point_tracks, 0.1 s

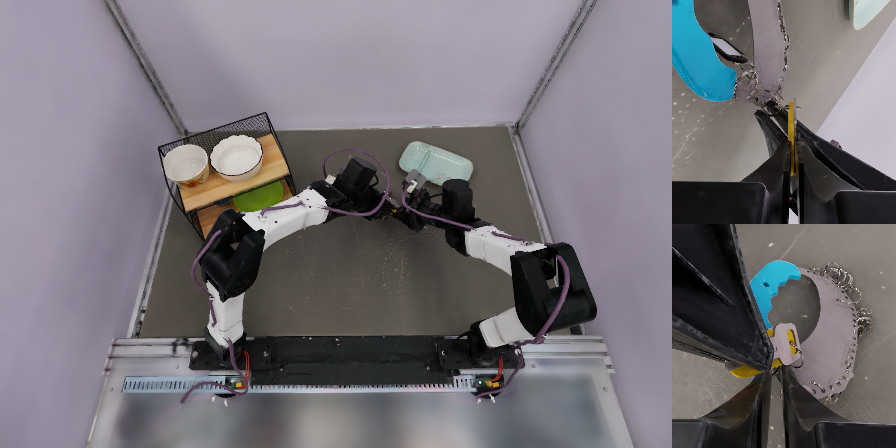R 164 -30 991, -74 -26 63, 59 -71 40, 9. L 141 -45 965, 56 -5 83, 48 -79 -37, 4. Camera 960, -3 -49 -87
0: (437.4, 224.3, 0.916)
1: (394.1, 216.5, 0.985)
2: (399.7, 209.1, 0.997)
10: (367.5, 207.4, 0.866)
11: (392.4, 203.2, 0.961)
12: (387.5, 210.6, 0.969)

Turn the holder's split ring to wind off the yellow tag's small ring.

0: (436.0, 225.3, 0.909)
1: (395.9, 212.0, 0.986)
2: (402.8, 205.6, 0.995)
10: (367.5, 206.8, 0.865)
11: (392.4, 203.1, 0.960)
12: (388.3, 209.3, 0.968)
